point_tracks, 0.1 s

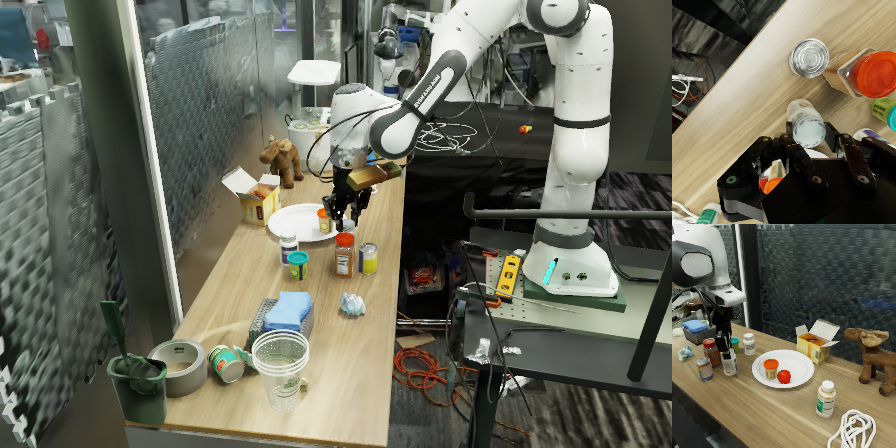R 26 2 1420, -1 87 48, -79 29 -54, 39. Camera 769, 0 -88 -48
0: (347.8, 180.4, 1.362)
1: (356.0, 221.3, 1.436)
2: (337.3, 228.3, 1.404)

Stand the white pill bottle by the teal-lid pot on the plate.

0: (336.2, 160.3, 1.363)
1: (339.0, 204.6, 1.426)
2: (332.9, 207.0, 1.414)
